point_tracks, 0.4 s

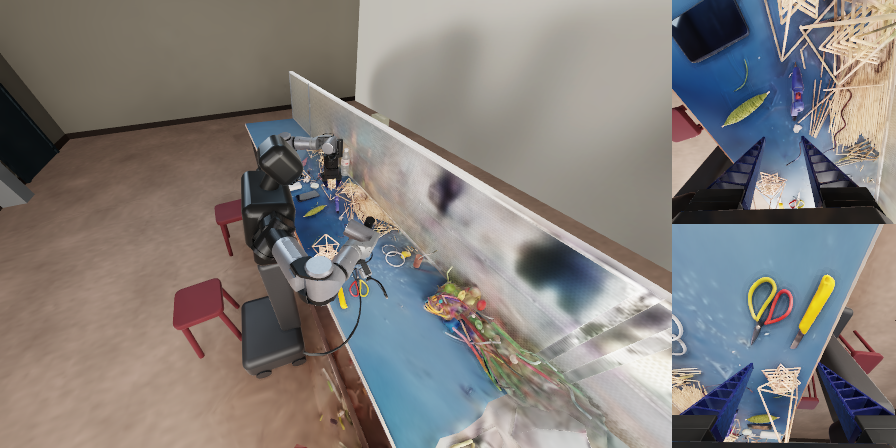R 55 203 1053, -9 63 77, -84 37 -40, 95. L -26 -225 1451, 1 73 68, 99 -9 8, 55. Camera 993, 0 -73 -68
0: (351.9, 254.7, 0.960)
1: (358.1, 262.9, 1.075)
2: (337.5, 274.1, 1.030)
10: (331.5, 171.4, 1.369)
11: (337.8, 187.9, 1.454)
12: (326.0, 188.8, 1.448)

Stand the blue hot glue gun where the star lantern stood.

done
